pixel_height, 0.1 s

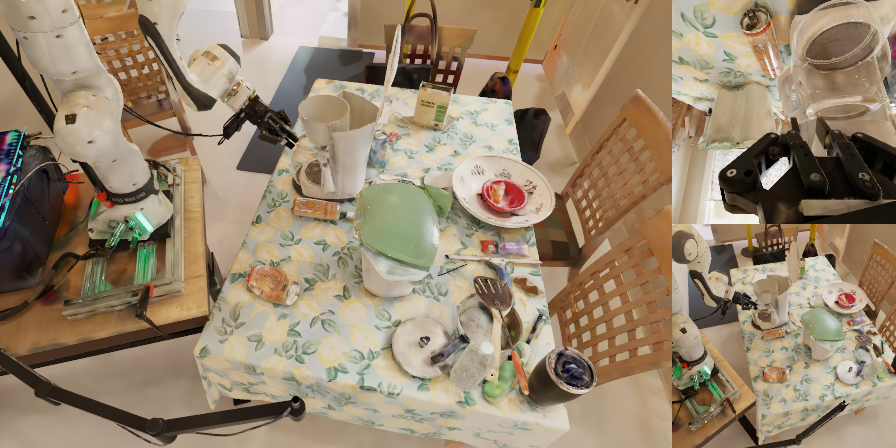R -126 709 918, 75 60 -28, 35 1 94, 28. Camera 932, 1 77 64, 100 -1 0

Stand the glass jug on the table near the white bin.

R294142214501500502499
